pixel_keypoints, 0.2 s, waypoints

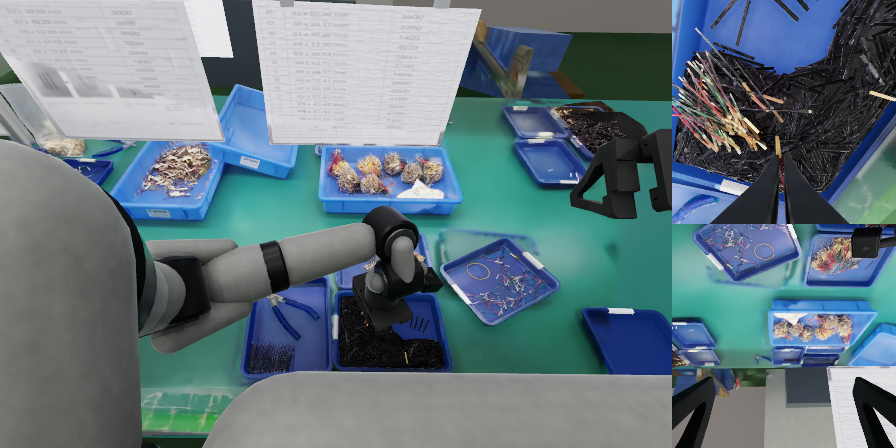R 299 -27 347, -4 17 98, -100 0 -4, 89. L 75 180 617, -1 68 73, 36 69 -63, 3. Base. Camera 644, 1 -68 -74

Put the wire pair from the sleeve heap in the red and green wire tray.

R898397503831463502736461502 L546586520541645520537632514 B500500500
